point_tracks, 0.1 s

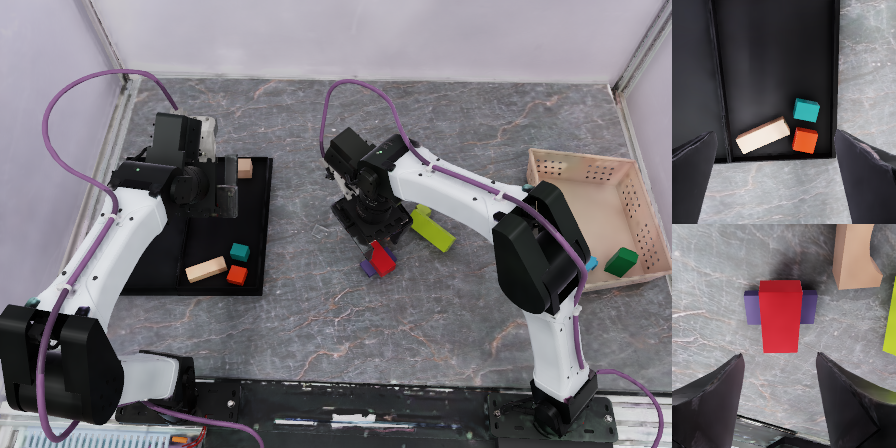R 76 36 986, -5 37 93, 83 -50 25, 53. L -219 -32 938, 4 -8 100, 100 3 -4, 83. Camera 955, -1 -50 -87
0: (387.9, 218.8, 0.875)
1: (362.0, 254.8, 0.977)
2: (394.8, 234.0, 0.995)
10: (185.2, 208.8, 0.819)
11: (237.3, 205.9, 0.936)
12: (177.4, 204.5, 0.940)

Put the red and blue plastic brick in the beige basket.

0: (387.2, 217.6, 0.876)
1: (360.7, 252.7, 0.979)
2: (393.8, 231.8, 0.997)
10: (185.2, 208.8, 0.819)
11: (237.6, 205.9, 0.936)
12: (177.2, 204.5, 0.940)
